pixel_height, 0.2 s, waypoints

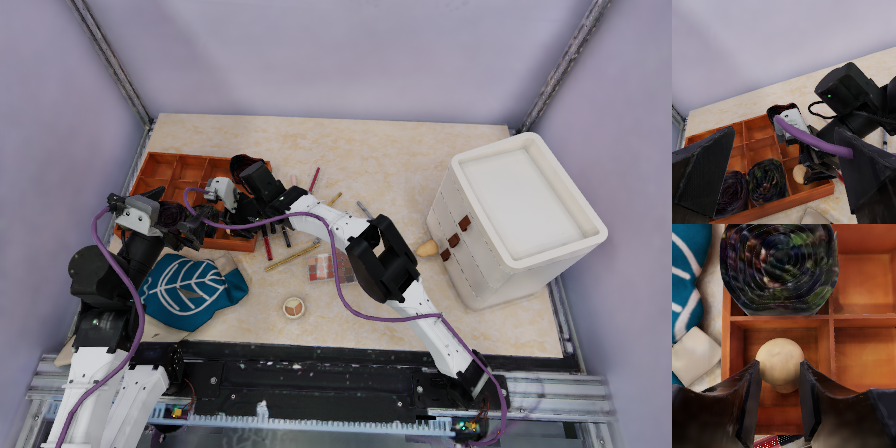R -251 848 474, -81 58 8, 11 1 99, 30. L -283 602 391, 36 -11 92, 93 15 -35, 89. Camera 894, 1 87 50, 100 -1 0

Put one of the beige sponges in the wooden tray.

R235226044503499503470 L182201292
